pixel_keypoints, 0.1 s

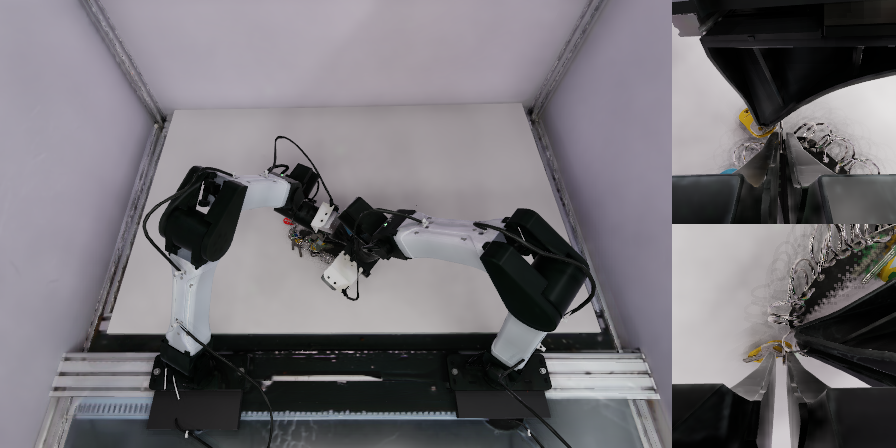R 60 53 896, -29 27 92, -73 -68 -4, 3. L 34 44 902, 87 48 2, -46 85 -25, 2. Camera 853, -3 -49 -87

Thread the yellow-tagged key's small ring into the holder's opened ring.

R544516499526538499521531499 L470491500513531501515524499
